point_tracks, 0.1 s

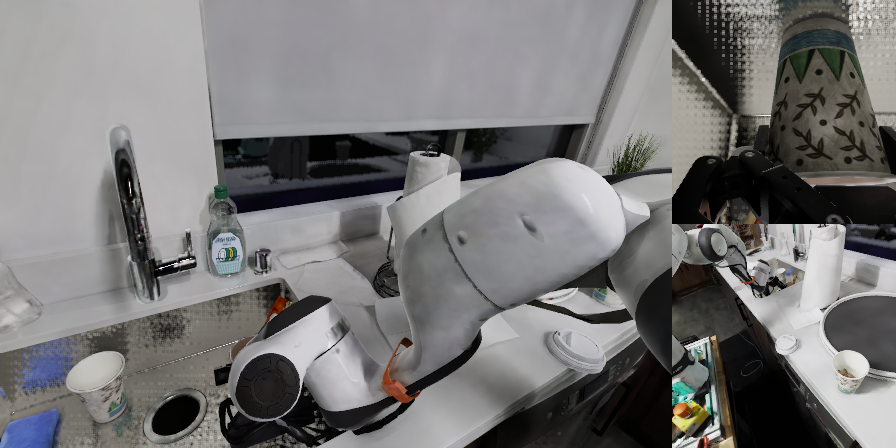R -171 286 671, -29 31 91, -93 13 -34, 80. Camera 468, 5 -90 -42
0: (257.0, 367.8, 0.562)
1: (277.1, 356.1, 0.687)
2: (227.9, 369.5, 0.654)

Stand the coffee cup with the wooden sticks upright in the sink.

0: (261.2, 378.1, 0.552)
1: (279.6, 365.1, 0.677)
2: (230.0, 378.5, 0.642)
